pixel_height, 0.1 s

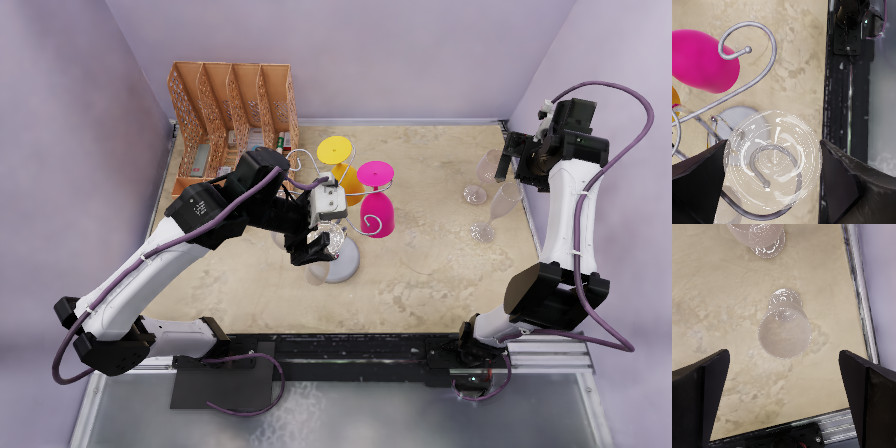R 420 691 496, 16 83 53, 95 1 -30, 88. L -16 617 314, 82 56 7, 7 2 -100, 70. Camera 951, 0 87 49, 100 0 0

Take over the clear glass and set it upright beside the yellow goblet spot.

R521180261501500500501 L327233355499500501459
